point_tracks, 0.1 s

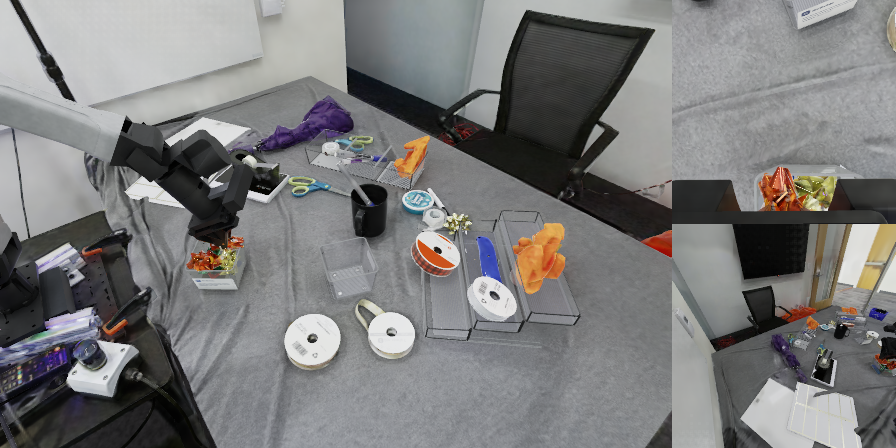R -232 34 777, 47 59 66, -6 77 -64, 22. Camera 623, -6 -74 -67
0: (180.4, 204.0, 0.697)
1: (225.9, 232.3, 0.790)
2: (220.7, 248.5, 0.763)

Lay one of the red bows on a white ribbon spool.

0: (180.8, 204.1, 0.699)
1: (226.2, 232.7, 0.790)
2: (222.3, 246.2, 0.768)
